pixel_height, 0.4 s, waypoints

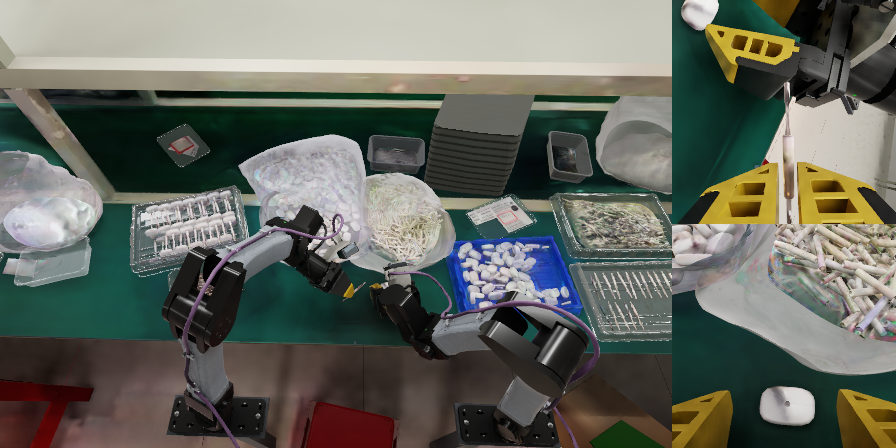R 126 925 417, -17 54 82, 98 0 20, 50. L 21 858 371, 76 56 -34, 37 -79 -49, 5. Camera 965, -1 84 54, 100 1 0

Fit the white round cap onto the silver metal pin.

R389289014501510500501 L348292107499500500495
